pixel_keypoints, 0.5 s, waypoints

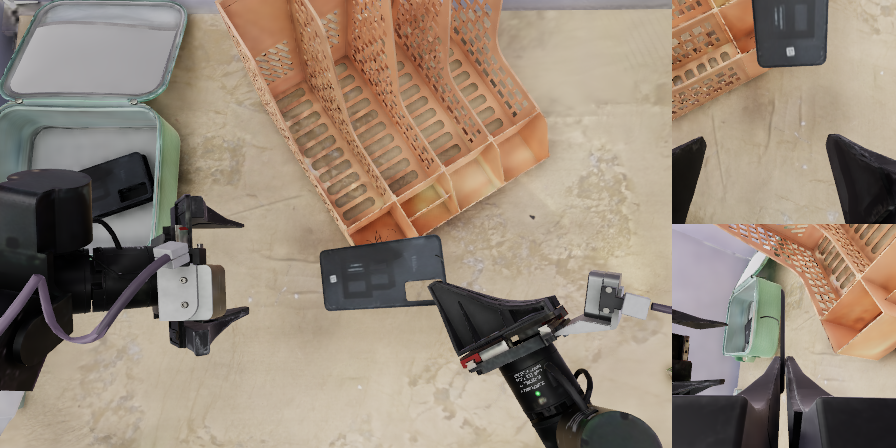R 118 68 491, -43 -84 32, 55 3 83, 3. L -108 51 508, 86 -2 51, 7 99 -9, 88. Camera 713, -2 -13 -99

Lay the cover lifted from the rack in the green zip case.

R626828512578657518585656510 L342633472463701446461540441
